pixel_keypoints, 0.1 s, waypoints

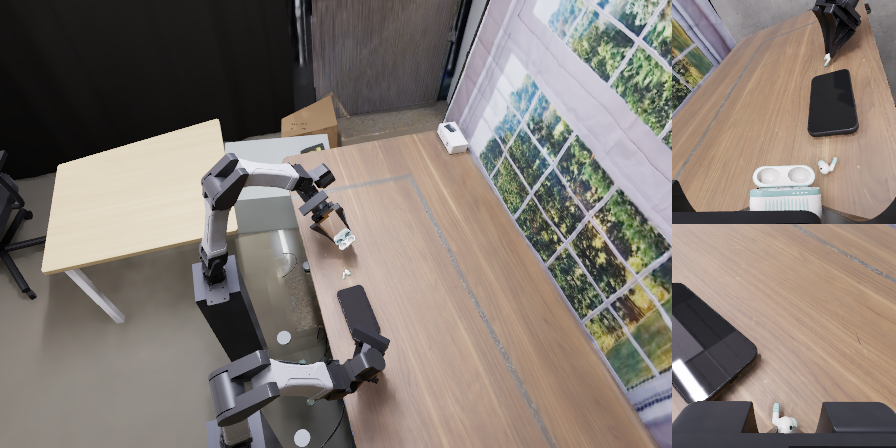R 108 382 1170, 48 -16 86, 84 35 -41, 11. L 16 31 1342, 60 79 -11, -79 61 7, 57. Camera 1197, 0 -59 -80

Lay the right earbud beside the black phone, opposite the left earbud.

R520735500531699503546711497 L483471500500520499509510501
